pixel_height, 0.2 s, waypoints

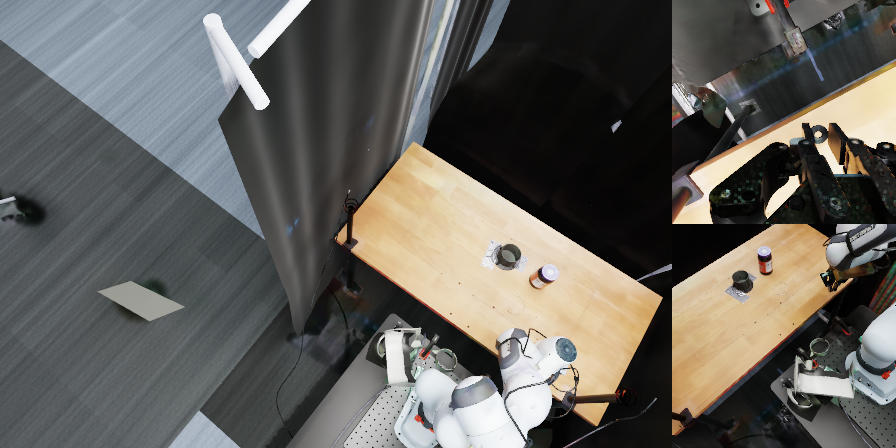R 636 1736 184, -7 100 0, -40 -3 92, 18. Camera 1870, 0 93 38, 100 0 0

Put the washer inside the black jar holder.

R515350139499496500483
